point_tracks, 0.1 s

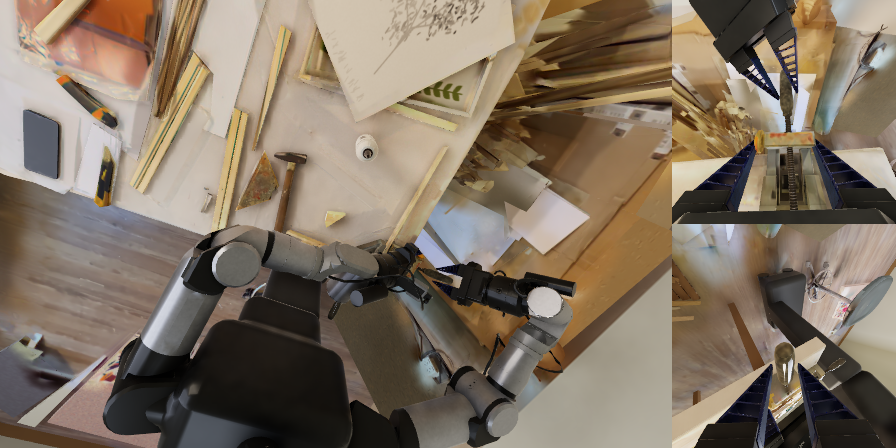R 304 155 880, -58 -11 81, -35 93 -13, 37. L 224 118 861, 69 4 72, -43 82 37, 78. Camera 769, 1 41 -91
0: (476.8, 287.2, 0.783)
1: (440.8, 267.0, 0.884)
2: (435.0, 285.1, 0.876)
10: (389.6, 267.0, 0.774)
11: (404.1, 277.1, 0.879)
12: (421.8, 251.0, 0.843)

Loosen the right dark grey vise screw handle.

0: (476.6, 287.3, 0.783)
1: (440.7, 266.9, 0.884)
2: (434.8, 285.2, 0.876)
10: (389.6, 266.9, 0.775)
11: (406.5, 273.5, 0.874)
12: (419.2, 254.9, 0.848)
